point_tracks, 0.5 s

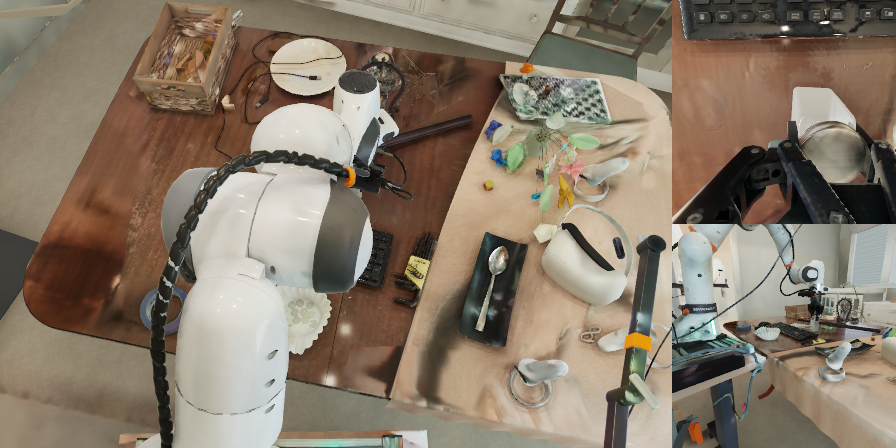R 40 -94 1136, 0 46 89, -96 -25 13, 44. Camera 1065, 0 -45 -89
0: (354.5, 154.9, 1.030)
1: (365.8, 187.7, 1.132)
2: (339.9, 181.2, 1.140)

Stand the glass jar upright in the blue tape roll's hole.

0: (301.1, 166.7, 0.941)
1: (310.5, 197.5, 1.048)
2: (299.7, 197.1, 1.048)
